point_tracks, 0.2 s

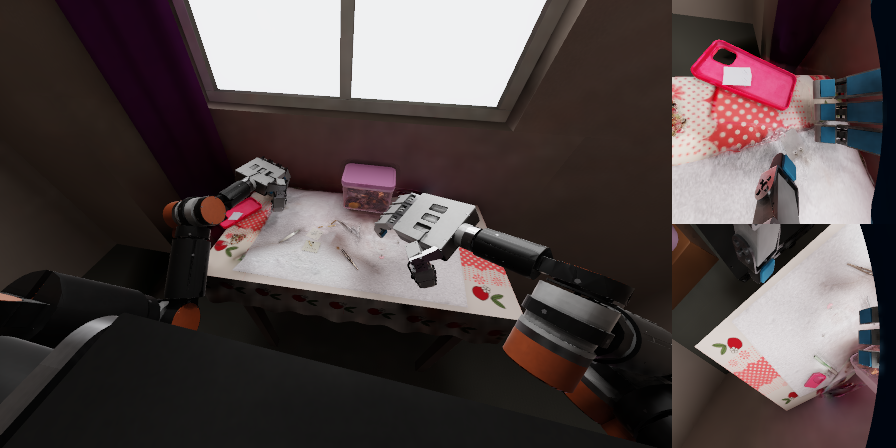R 194 84 534, 46 62 64, 6 69 -72, 141, tips -102 -34 149, -164 -200 127, -134 -218 126, -105 -236 124. L -210 -74 796, -27 67 70, -19 -75 64, 42, tips -100 63 137, -102 120 137, -75 134 135, -45 144 128. Base. Head 12 46. Camera 553, 0 -69 -72
0: (405.2, 228.7, 0.458)
1: (408.9, 234.9, 0.592)
2: (431.4, 291.0, 0.476)
3: (-0.102, -0.034, 0.149)
4: (-0.164, -0.200, 0.127)
5: (-0.134, -0.218, 0.126)
6: (-0.105, -0.236, 0.124)
10: (279.0, 174.5, 0.712)
11: (275.6, 196.7, 0.815)
12: (275.9, 209.0, 0.776)
13: (-0.100, 0.063, 0.137)
14: (-0.102, 0.120, 0.137)
15: (-0.075, 0.134, 0.135)
16: (-0.045, 0.144, 0.128)
base: (0.000, 0.000, 0.000)
head: (0.208, 0.798)

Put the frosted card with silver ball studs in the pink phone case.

0: (405.1, 228.7, 0.458)
1: (408.9, 234.9, 0.592)
2: (431.4, 291.1, 0.476)
6: (-0.105, -0.236, 0.123)
10: (279.2, 174.9, 0.713)
11: (275.7, 196.7, 0.817)
12: (276.0, 209.5, 0.776)
13: (-0.100, 0.064, 0.137)
15: (-0.074, 0.134, 0.135)
16: (-0.045, 0.143, 0.128)
head: (0.206, 0.798)
